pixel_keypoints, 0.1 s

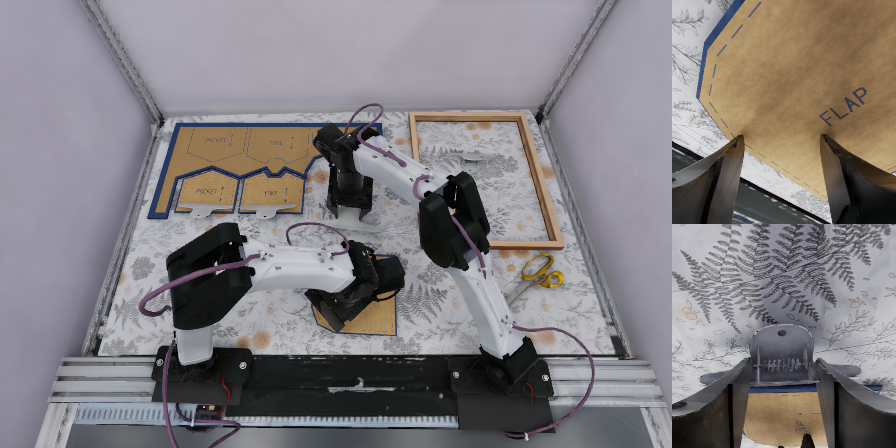R 32 -28 941, 2 35 94, 100 6 -5, 50. L 22 193 845, -17 33 93, 74 -58 34, 59. Camera 855, -2 -49 -87

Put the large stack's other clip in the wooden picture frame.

R516435467510470470522470472 L522612466528601477491649465
